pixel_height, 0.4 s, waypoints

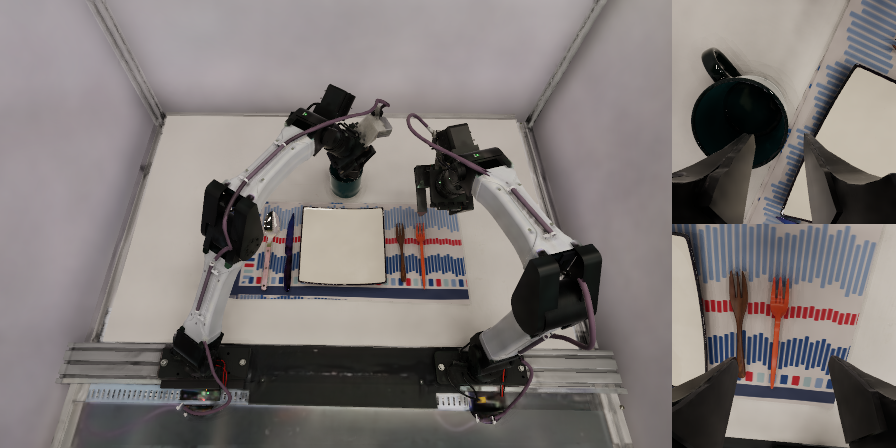R 227 795 491, -6 92 39, 100 4 7, 69. L 39 808 619, 55 80 24, 38 2 -93, 36. Camera 942, 0 87 49, 100 0 0

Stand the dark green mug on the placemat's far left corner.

R445212146500508496501 L355170126497499503499
